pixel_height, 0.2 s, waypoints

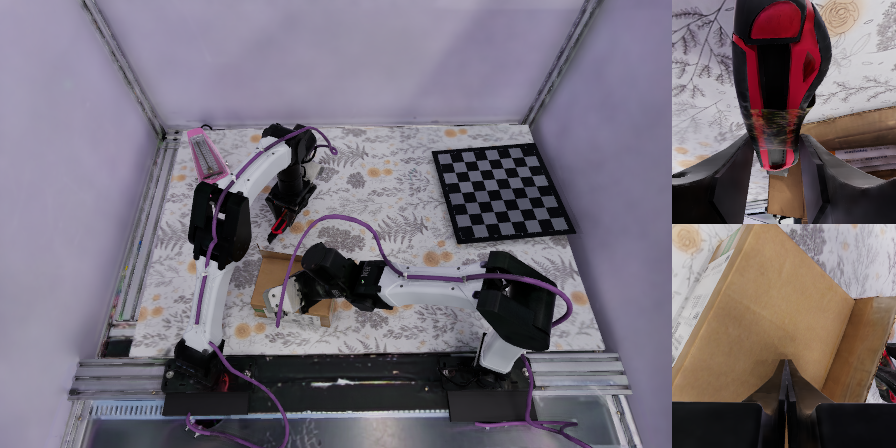R -105 845 348, -77 62 17, -29 -57 77, 0. L -142 884 544, -3 100 -4, 87 1 -50, 33. Camera 958, -1 86 51, 100 1 0

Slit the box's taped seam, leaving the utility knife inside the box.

R299286100497500494500 L286217070497493500490
